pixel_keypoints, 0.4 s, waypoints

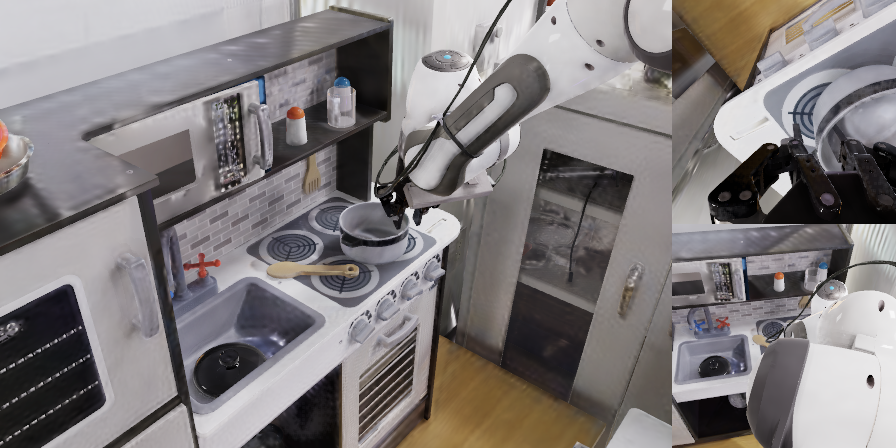R 129 -8 1146, -7 65 76, -96 17 -24, 33. Camera 737, -1 -84 -54

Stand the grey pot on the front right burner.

R581423502584489503554497502
